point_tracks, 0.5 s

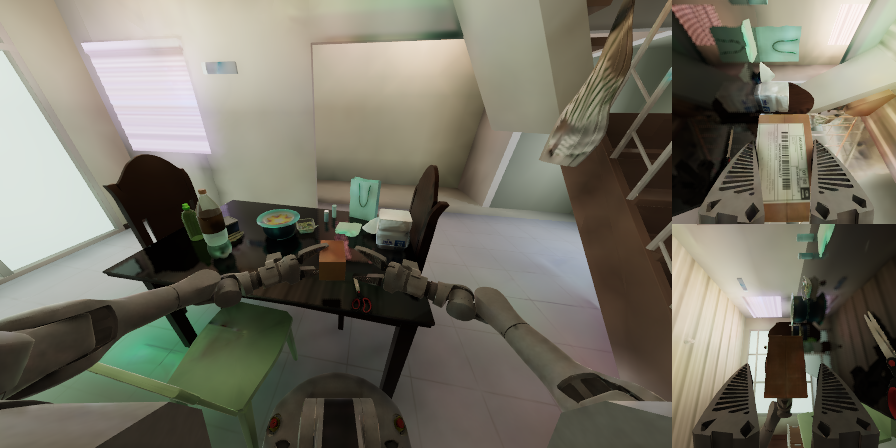R 76 143 698, -87 -25 43, -2 88 47, 118. L -42 128 726, 87 -22 45, 2 -88 -47, 98. Base. Camera 631, 2 -88 -48
0: (388.5, 274.4, 0.646)
1: (358.0, 247.3, 0.665)
2: (355.3, 276.6, 0.730)
10: (295.1, 267.0, 0.673)
11: (325.0, 244.4, 0.698)
12: (325.2, 268.9, 0.754)
base: (0.000, 0.000, 0.000)

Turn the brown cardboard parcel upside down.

0: (382.1, 273.6, 0.652)
1: (351.8, 247.0, 0.671)
2: (349.7, 276.2, 0.735)
10: (295.2, 267.0, 0.673)
11: (325.1, 245.4, 0.700)
12: (325.3, 267.9, 0.752)
base: (0.000, 0.000, -0.001)
